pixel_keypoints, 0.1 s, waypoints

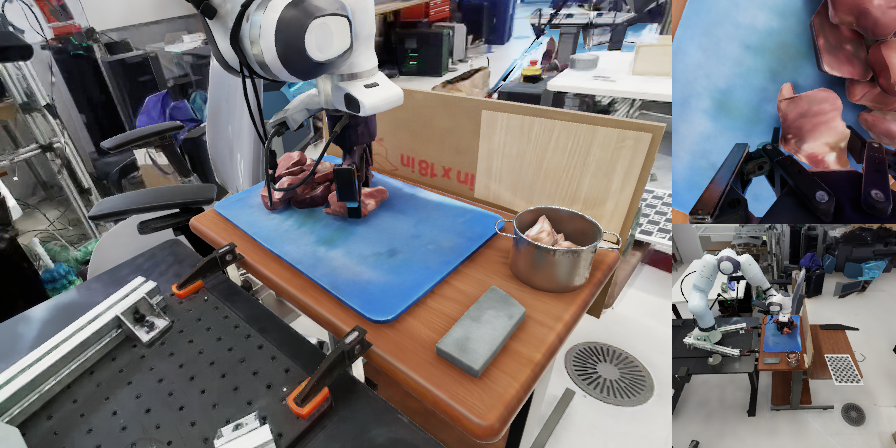R 39 -34 668, 11 84 54, 24 -55 80, 70. Camera 358, -11 -84 -54

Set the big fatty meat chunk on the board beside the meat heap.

R514327463514459459526417473
